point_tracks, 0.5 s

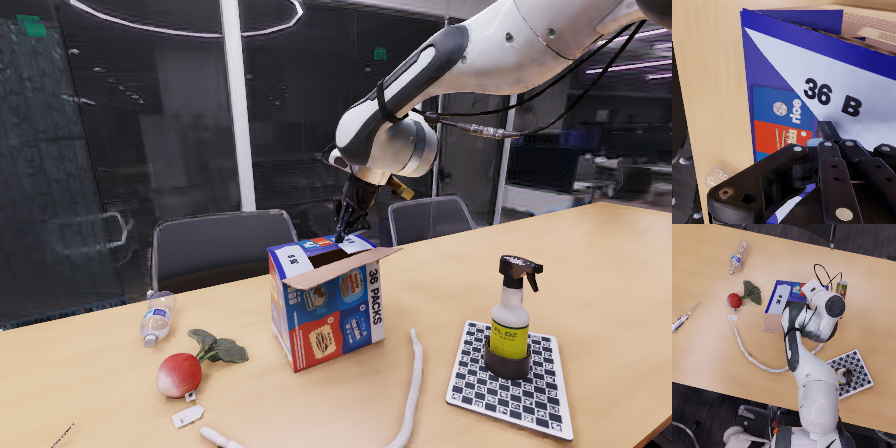R 10 34 779, -33 81 48, 49 58 -65, 0. Camera 512, -2 -95 -30
0: (358.4, 195.3, 0.721)
1: (338.0, 235.8, 0.785)
2: (342.2, 240.9, 0.772)

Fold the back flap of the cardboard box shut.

0: (359.7, 192.4, 0.678)
1: (339.4, 234.8, 0.746)
2: (343.9, 240.4, 0.733)
